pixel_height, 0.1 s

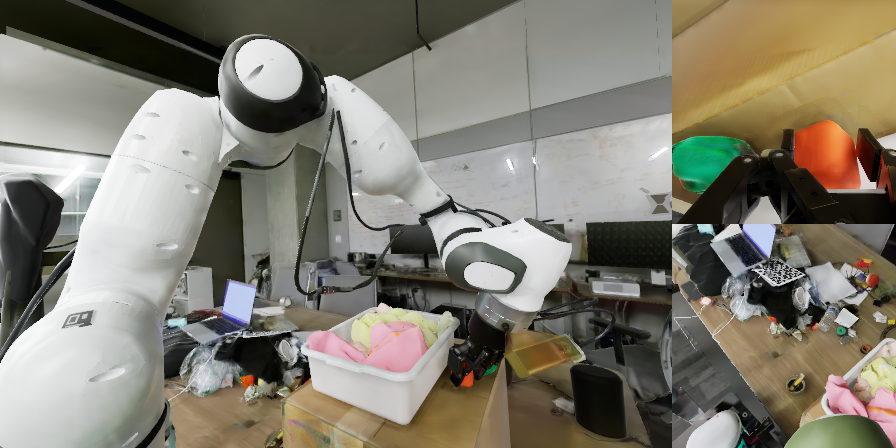R 250 319 571, -20 88 43, -92 -3 -39, 48. Camera 616, 0 -1 100, 100 6 0

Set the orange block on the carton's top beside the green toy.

R467382285501503497460
